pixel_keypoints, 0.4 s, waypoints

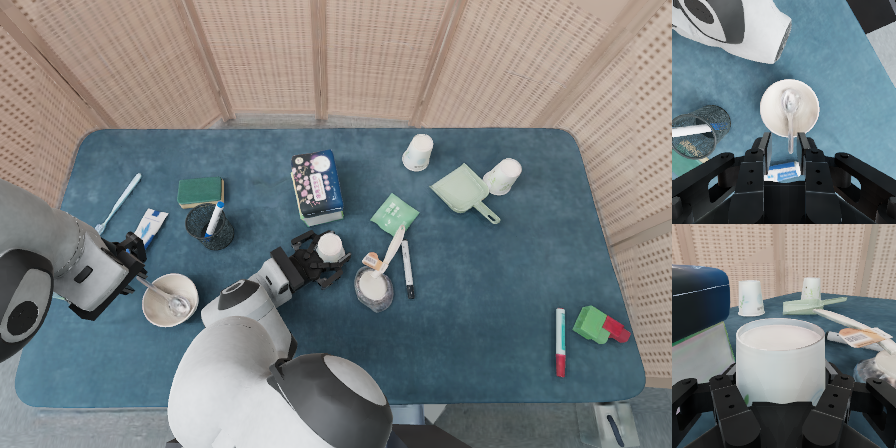R 4 53 859, 80 -48 36, 58 76 -29, 59. L -348 95 614, -1 36 93, -58 76 -29, 24. Camera 856, 1 -36 -93

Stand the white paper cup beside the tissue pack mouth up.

R463578401501529435522565393 L253555501287597501306567501
